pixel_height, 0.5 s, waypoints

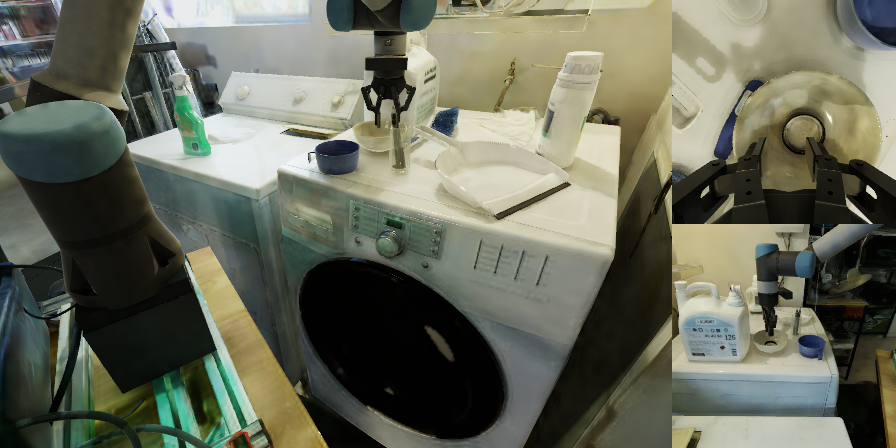R 118 263 885, -1 100 0, -98 -1 22, 35. Camera 337, -3 54 84, 100 5 0

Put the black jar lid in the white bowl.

R385083166501500499550
